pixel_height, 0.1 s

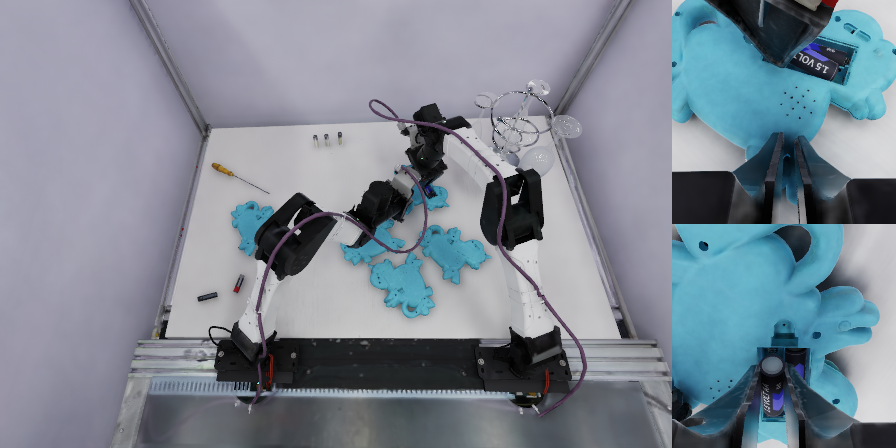R 191 886 625, -13 95 29, 92 1 39, 13. L 146 890 571, 68 32 66, 70 0 -72, 7. Camera 934, -6 87 49, 100 6 0

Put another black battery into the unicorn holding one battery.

R425185046495499498487 L406207016493501506500
